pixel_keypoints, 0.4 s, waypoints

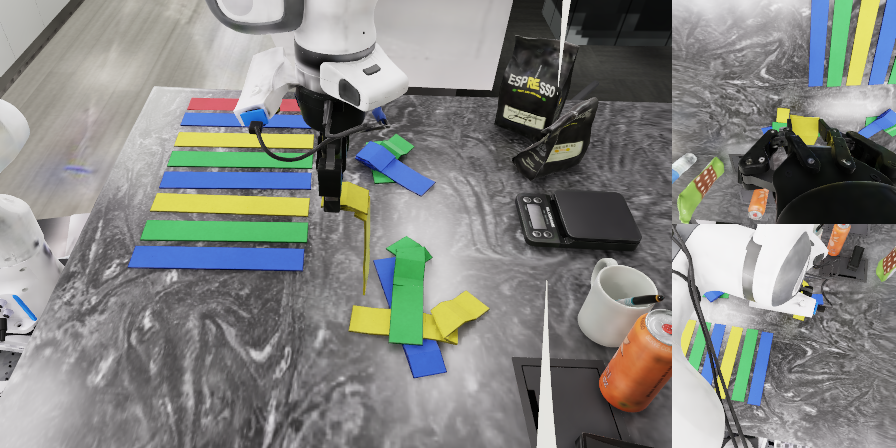R -5 -44 754, -1 73 69, 7 -68 73, 50. Camera 711, 1 -72 -70

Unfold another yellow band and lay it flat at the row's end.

R471373543472489560472468520
